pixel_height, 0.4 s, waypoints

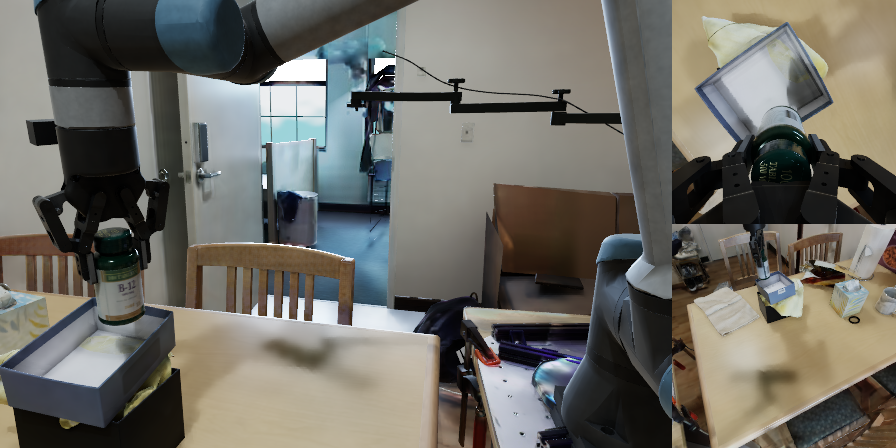R -252 163 505, -2 100 9, 69 -6 72, 47. Camera 443, 0 22 97, 100 -1 0

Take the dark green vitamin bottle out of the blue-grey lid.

R228264258490530499460
